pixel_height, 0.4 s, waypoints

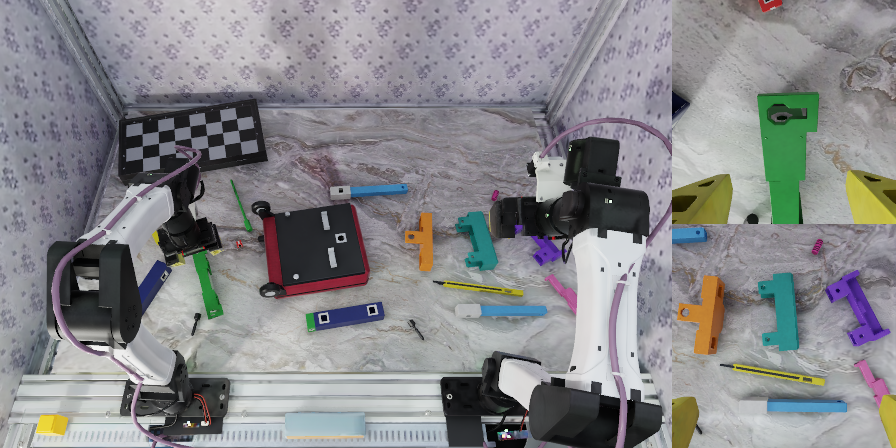R 331 694 412, -1 88 47, 100 0 3, 93. L -292 886 443, 0 100 0, 94 0 35, 56. Camera 953, 0 86 50, 100 0 0

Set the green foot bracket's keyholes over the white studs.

R530221259500500500500 L202266023500500500499
